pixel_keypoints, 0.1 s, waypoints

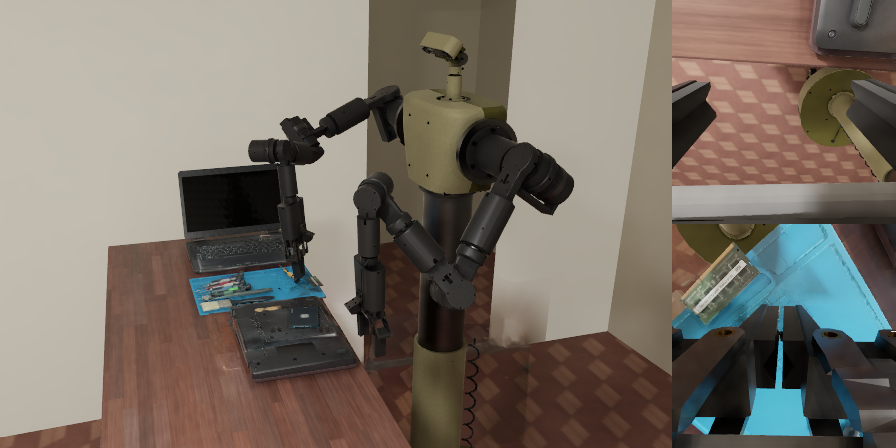R -102 131 1966, 10 95 30, -36 31 -88, 3. L 77 265 1560, 4 93 37, -34 -33 88, 78. Camera 852, 0 -94 -34

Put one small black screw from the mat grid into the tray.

R458509500464569498463572502 L533607501
